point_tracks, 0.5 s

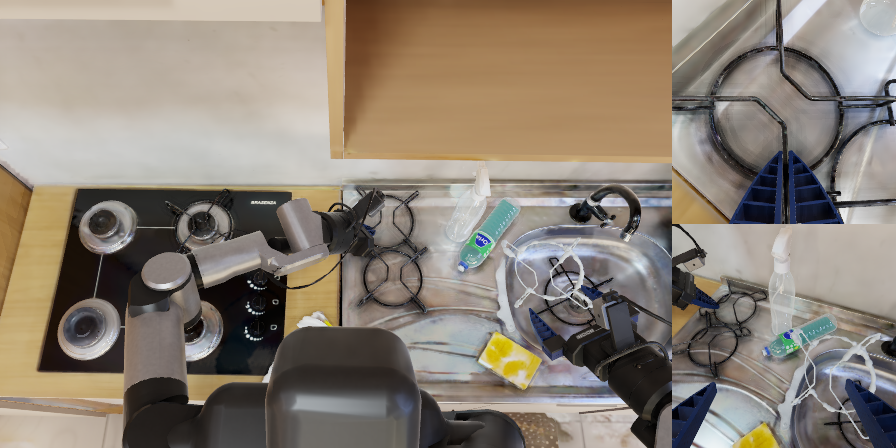R 394 141 940, -31 -49 81, 92 -36 14, 102. L 78 18 1251, 52 -1 86, 64 67 -38, 5. Camera 1203, -1 -37 -93
0: (610.5, 351.1, 0.842)
1: (530.2, 317.9, 0.931)
2: (590.3, 291.4, 0.949)
10: (343.7, 233.0, 1.148)
11: (373.1, 235.4, 1.246)
12: (366.1, 228.3, 1.256)

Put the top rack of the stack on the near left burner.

10: (343.3, 232.2, 1.137)
11: (371.7, 233.4, 1.237)
12: (365.8, 227.7, 1.245)
